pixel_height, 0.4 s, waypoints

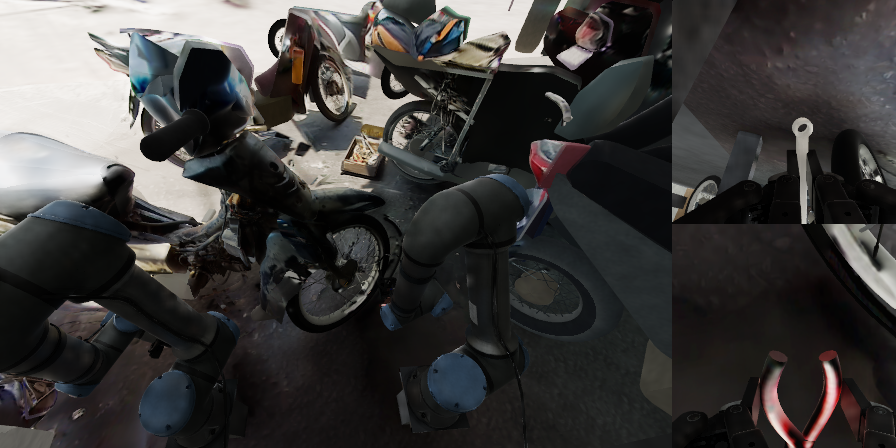R 210 1040 447, -23 97 -9, -4 8 100, 58. L -419 954 277, 75 65 -8, -10 23 97, 8. Camera 1212, 0 75 66, 100 0 0

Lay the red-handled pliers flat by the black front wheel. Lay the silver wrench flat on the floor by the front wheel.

R366332164501458501459 L221354174547545506492
